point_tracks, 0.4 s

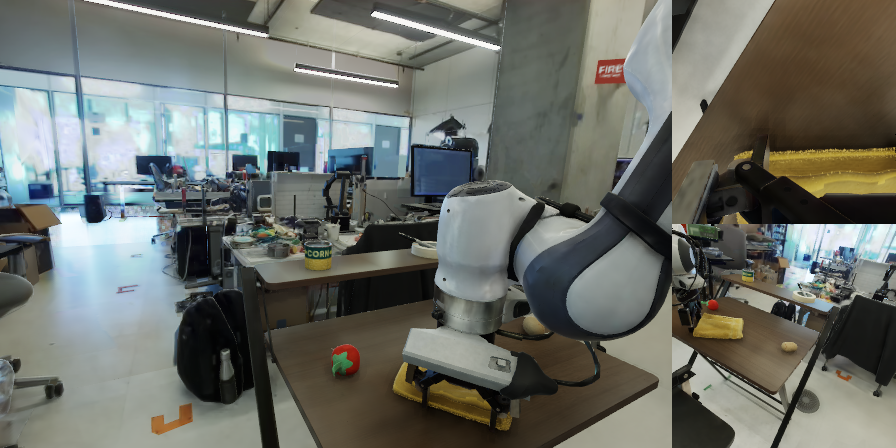R 181 286 486, 3 96 29, -89 -10 45, 89. Camera 366, 3 -98 -17
0: (463.7, 347.7, 0.452)
1: (498.1, 430.2, 0.462)
2: (420.6, 403.4, 0.511)

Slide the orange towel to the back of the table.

0: (440.7, 322.6, 0.532)
1: (470.3, 398.3, 0.531)
2: (407.5, 372.4, 0.593)
